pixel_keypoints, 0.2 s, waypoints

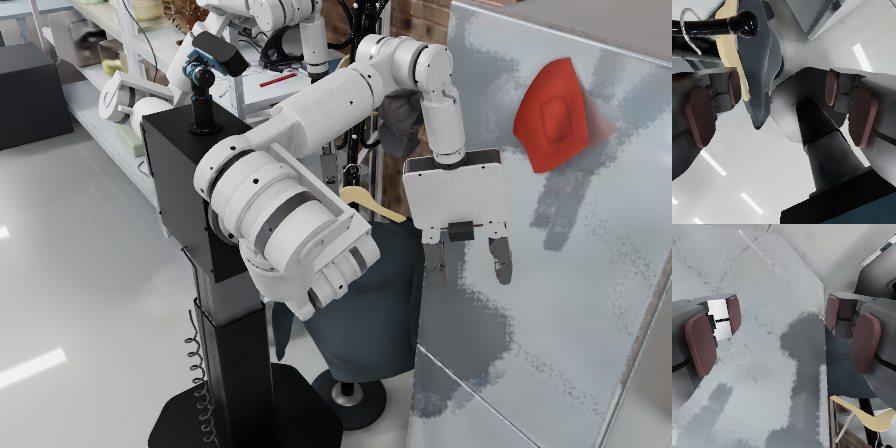R 253 98 1108, 26 69 67, -95 6 31, 101. L -9 -105 1488, 10 80 59, -1 59 -80, 102. Camera 1793, 0 -83 -56

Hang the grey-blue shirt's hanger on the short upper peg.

R627512500 L491371521496449529497420512
